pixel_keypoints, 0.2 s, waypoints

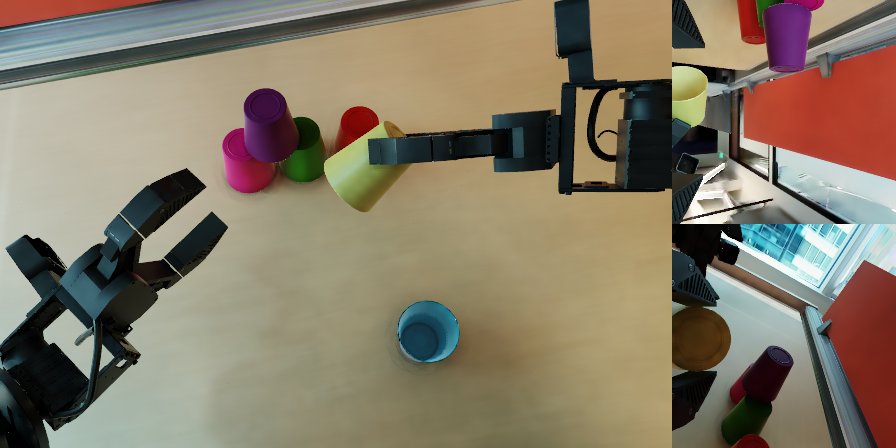R 55 -83 612, -90 0 44, 43 -20 88, 62. L -122 -36 589, 68 -68 26, 0 -35 -94, 107. Camera 771, 0 -36 -93

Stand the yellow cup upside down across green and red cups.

R665358485543389514569369490 L298568500371407496396484503
